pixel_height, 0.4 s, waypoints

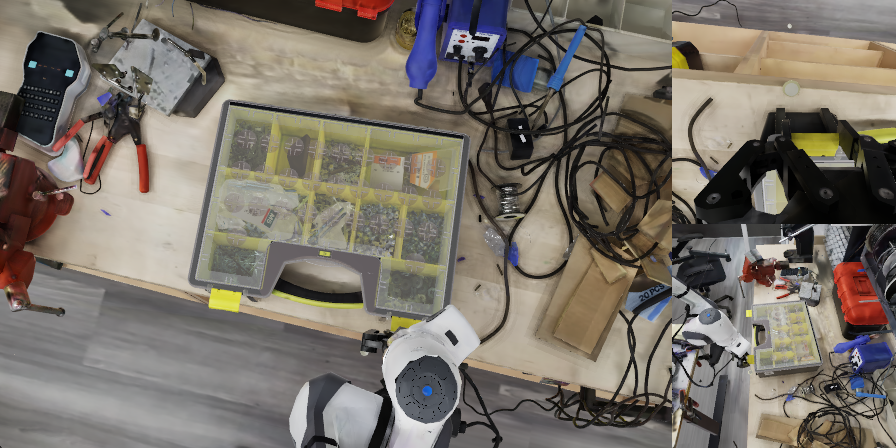R 109 1141 56, 2 98 20, -99 -1 15, 50. Camera 1247, 0 98 21, 100 0 0

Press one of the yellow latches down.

R409337141500500499512
